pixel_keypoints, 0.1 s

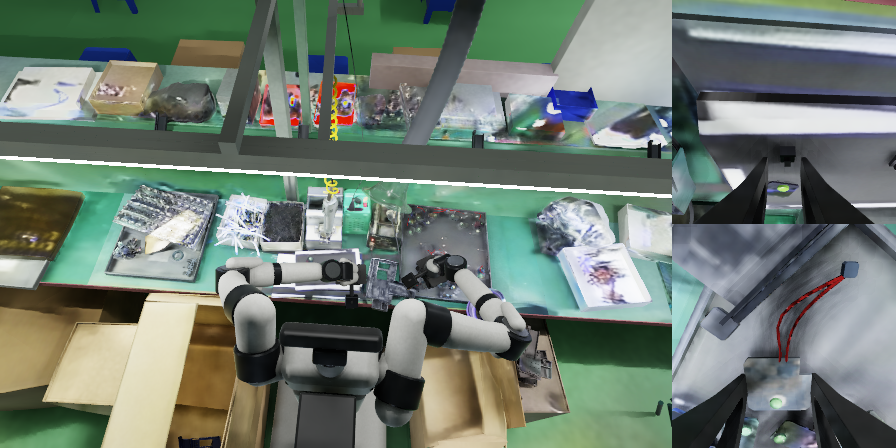R 318 200 1430, -2 51 86, -45 -77 45, 40. L 46 184 1426, -3 20 98, -100 1 -4, 20. Camera 1343, 1 -52 -86

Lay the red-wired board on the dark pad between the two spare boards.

R599564500595594502586576499 L515572501505577501520576501
